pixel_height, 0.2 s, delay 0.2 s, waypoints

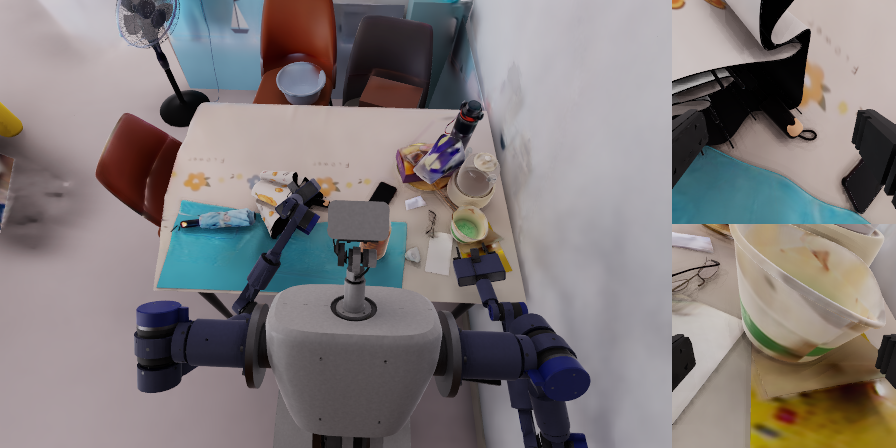R 485 1206 553, 4 39 92, 96 -27 7, 82. L -114 1100 717, 6 75 65, 78 -44 44, 65. Camera 1286, 0 88 48, 100 0 0

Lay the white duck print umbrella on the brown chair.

L301183196481469503499
